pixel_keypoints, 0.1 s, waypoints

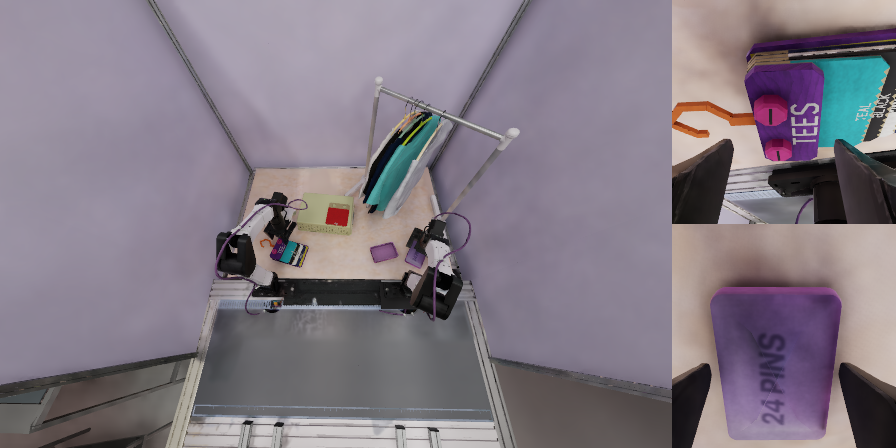R 410 130 970, 23 12 97, 87 43 -26, 91. L -276 74 962, -3 47 88, 93 34 -15, 71. Camera 962, -3 -47 -88

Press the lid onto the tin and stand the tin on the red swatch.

R585544513569535514593553509 L438506499453528499435517501
